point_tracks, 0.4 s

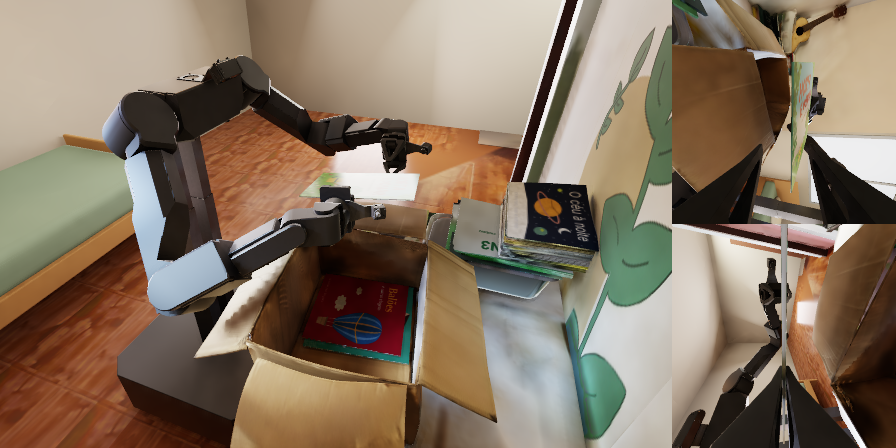R 22 -64 876, 25 -39 88, 6 92 39, 3. L 153 -161 1064, -26 71 -66, -18 -70 -69, 51. Camera 768, 0 -83 -56
0: (332.0, 215.8, 0.769)
1: (345.4, 191.7, 0.871)
2: (345.8, 201.3, 0.880)
10: (396.8, 142.5, 1.143)
11: (389.2, 156.4, 1.040)
12: (391.2, 176.6, 1.089)

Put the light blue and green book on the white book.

0: (331.6, 212.9, 0.777)
1: (345.8, 188.5, 0.876)
2: (346.5, 196.6, 0.885)
10: (398.5, 143.9, 1.154)
11: (392.0, 154.1, 1.046)
12: (393.5, 175.9, 1.092)
